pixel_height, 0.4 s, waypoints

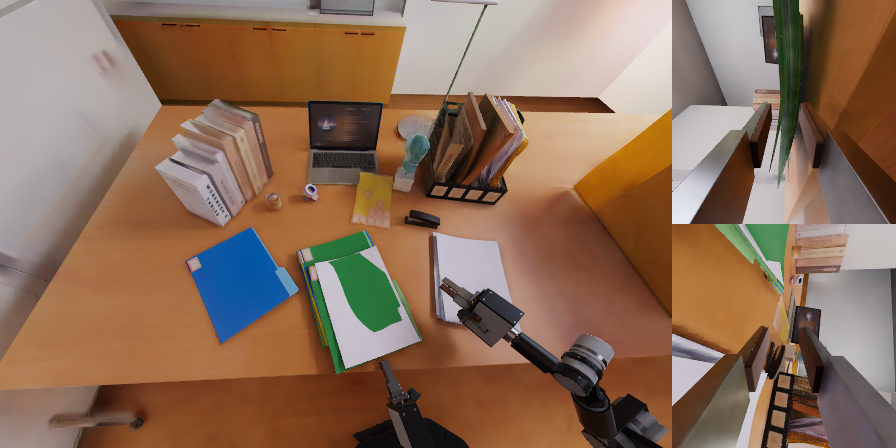R 334 637 225, -59 24 77, -14 -97 19, 25. L 158 713 34, -32 0 95, 3 100 1, 23. Base. Camera 745, 4 83 55, 100 -4 0

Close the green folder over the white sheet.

R446285108500500500499 L385367029498499502501 B500500500
